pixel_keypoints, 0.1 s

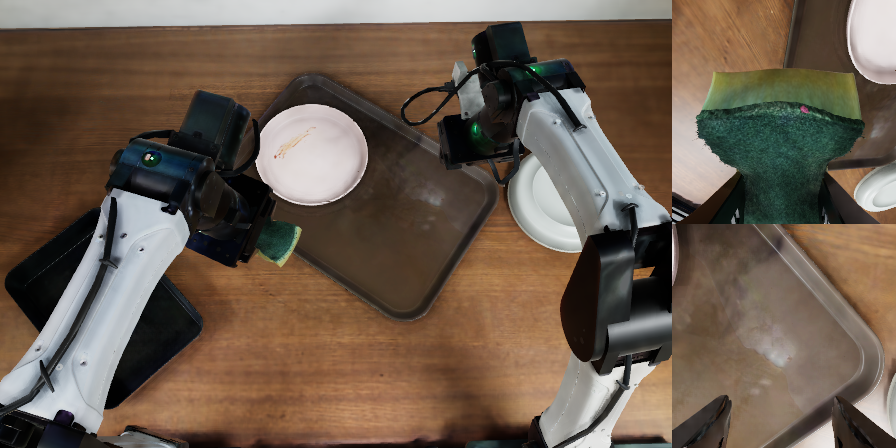R 180 -101 886, -14 18 97, 97 -16 17, 50. L -98 11 763, 26 23 94, 40 -91 11, 36. Camera 921, 1 -36 -93

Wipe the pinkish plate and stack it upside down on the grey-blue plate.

R618361517568393515605407512 L380477500431486500414541501
